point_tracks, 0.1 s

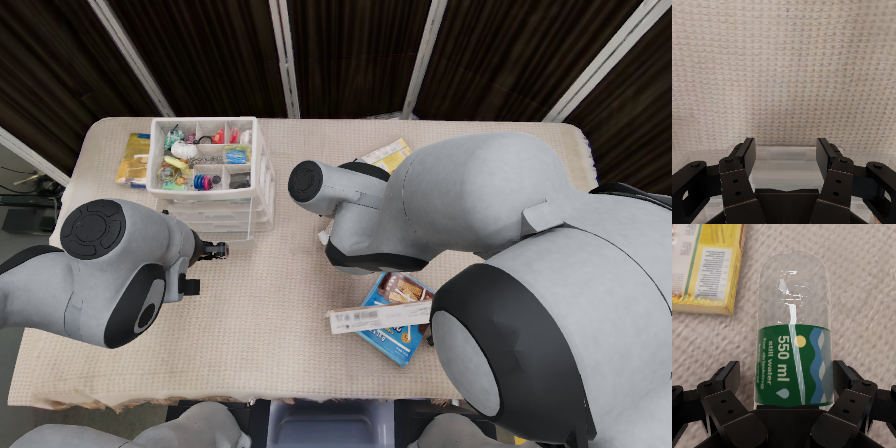R 66 -34 882, 35 10 93, 58 76 -31, 78. L -262 59 718, 1 16 99, -100 2 1, 52. Camera 841, 0 -37 -93
0: (346.8, 202.2, 0.770)
1: (351.0, 195.3, 0.897)
2: (375.1, 225.3, 0.867)
10: (177.2, 247.8, 0.600)
11: (185.8, 254.1, 0.719)
12: (222.1, 253.5, 0.718)

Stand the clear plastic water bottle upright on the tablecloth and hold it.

0: (346.7, 202.1, 0.770)
1: (351.0, 195.3, 0.897)
2: (375.0, 225.2, 0.867)
10: (177.1, 247.8, 0.600)
11: (187.8, 254.1, 0.719)
12: (220.0, 253.5, 0.718)
